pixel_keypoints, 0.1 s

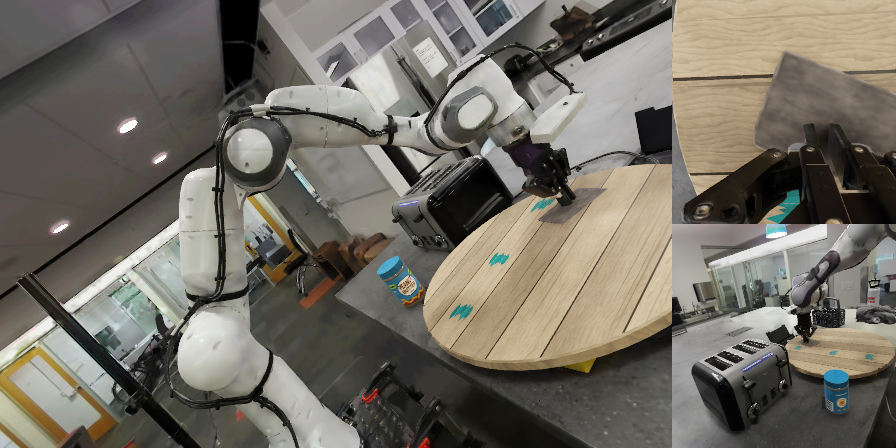R 476 -55 722, 66 75 11, -69 65 -32, 15. Camera 432, -62 -77 -15

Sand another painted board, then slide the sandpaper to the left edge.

R689406479727470475721482476
